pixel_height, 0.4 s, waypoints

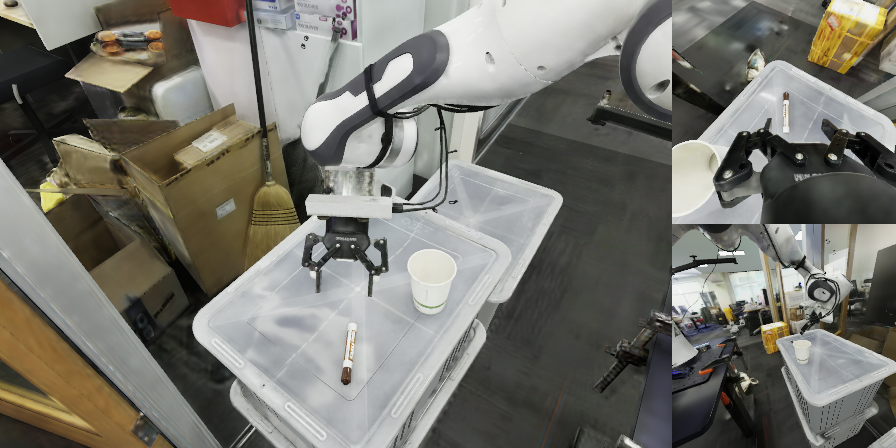R -30 600 442, -10 77 -63, -99 -3 13, 89. Camera 711, -5 69 72, 100 7 0

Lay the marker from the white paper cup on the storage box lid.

R350297110500501496500
